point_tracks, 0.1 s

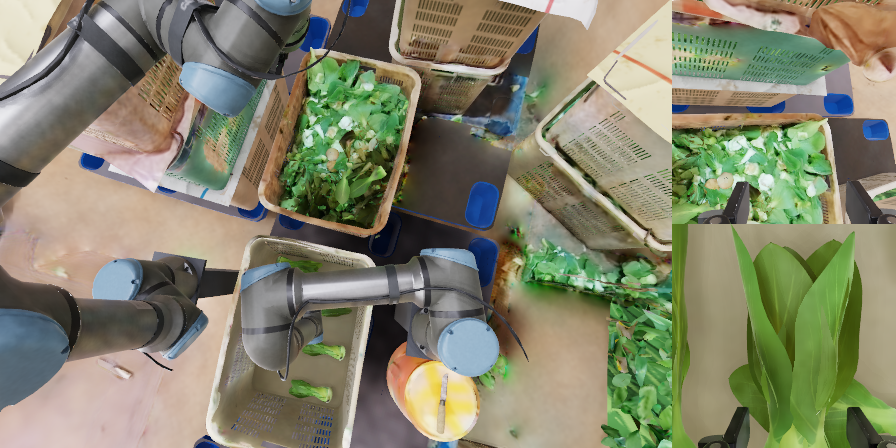R -207 284 1342, -3 16 99, -20 97 -17, 66. L -104 -352 587, -17 -33 93, 31 -91 -27, 65. Camera 1533, -6 -18 -98
0: (286.0, 288.9, 1.223)
1: (291.6, 278.0, 1.349)
2: (287.4, 297.3, 1.334)
10: (283.1, 26.2, 0.475)
11: (288.7, 19.5, 0.575)
12: (277.1, 66.3, 0.598)

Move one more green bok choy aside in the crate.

0: (286.1, 288.9, 1.222)
1: (290.9, 282.4, 1.344)
2: (288.6, 292.8, 1.337)
10: (283.3, 26.1, 0.475)
11: (288.9, 19.4, 0.575)
12: (277.2, 66.4, 0.598)
